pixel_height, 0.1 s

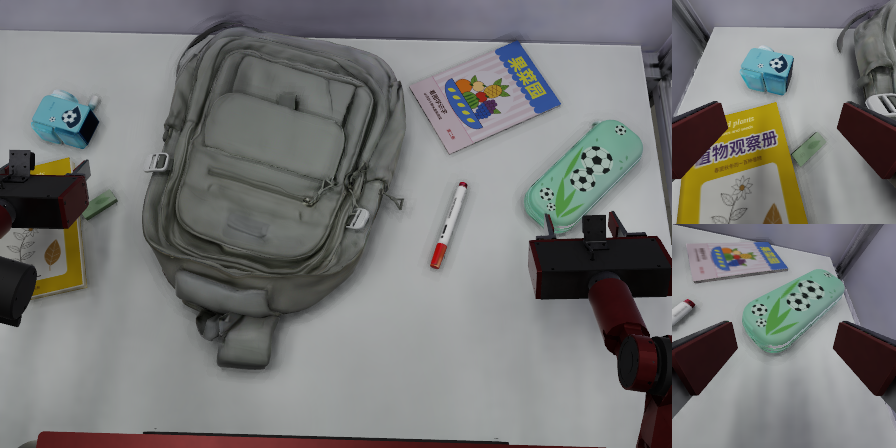R 341 883 326, 11 63 77, 99 -15 -2, 80. L -406 871 404, 3 70 71, 100 -1 -3, 92. Camera 969, 0 94 35, 100 0 0

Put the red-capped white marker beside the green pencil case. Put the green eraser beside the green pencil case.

R574223086495503502492 L051171097493500500499
